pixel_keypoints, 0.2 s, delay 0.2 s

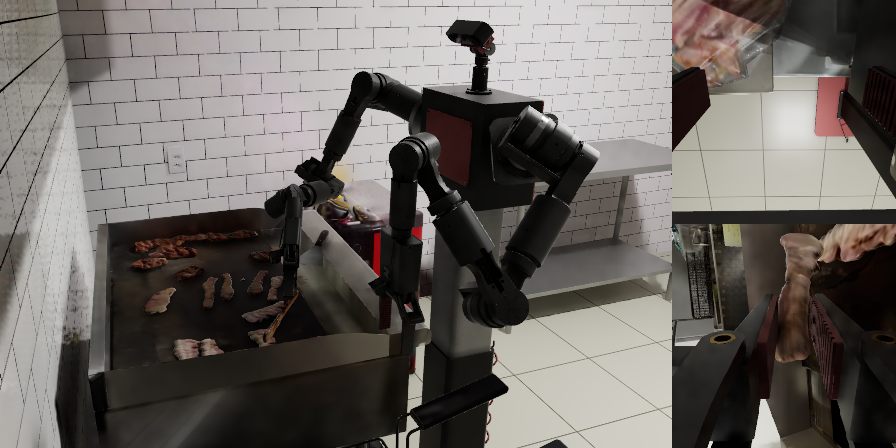R -112 169 1478, 0 70 -71, -5 71 70, 20. L 113 224 1198, -2 94 34, -35 -33 88, 86. Camera 756, 0 -94 -34

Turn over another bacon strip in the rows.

R453540491445590492456599484 L563591502547655502571696502
